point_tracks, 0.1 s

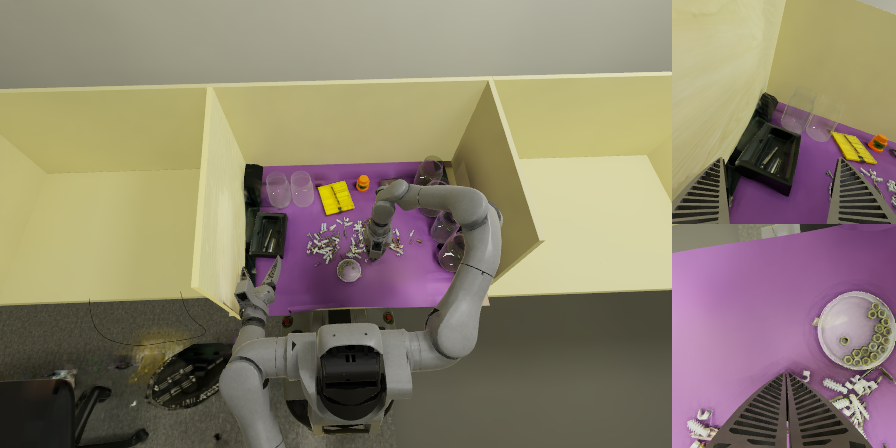R 143 132 1432, -3 59 80, -98 -16 8, 0. L -254 138 1272, -5 -64 77, 94 -29 -18, 119. Camera 1352, 0 -46 -89
0: (376.8, 240.9, 1.335)
1: (375.6, 258.8, 1.431)
2: (370.5, 257.9, 1.432)
10: (257.7, 292.0, 1.180)
11: (280.1, 258.9, 1.259)
12: (243.4, 270.0, 1.284)

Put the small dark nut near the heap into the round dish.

0: (377.7, 240.0, 1.327)
1: (380.9, 258.3, 1.423)
2: (367.0, 255.5, 1.428)
